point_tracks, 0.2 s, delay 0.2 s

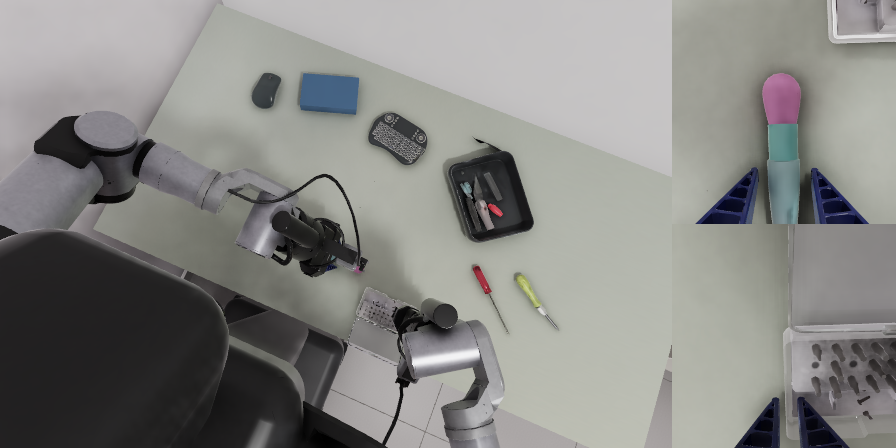R 173 212 841, 1 16 99, -92 -38 7, 13. L 4 82 867, 46 35 82, -42 90 -15, 35. Camera 885, 0 -16 -99
0: (425.5, 323.7, 0.722)
1: (420.0, 321.2, 0.840)
2: (406.4, 315.3, 0.842)
10: (311.2, 243.6, 0.769)
11: (332.8, 270.1, 0.863)
12: (342.6, 248.6, 0.871)

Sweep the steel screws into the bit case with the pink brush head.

0: (428.4, 325.1, 0.701)
1: (422.6, 322.6, 0.818)
2: (408.2, 316.4, 0.820)
10: (310.8, 242.3, 0.747)
11: (332.9, 269.8, 0.841)
12: (343.1, 247.4, 0.849)
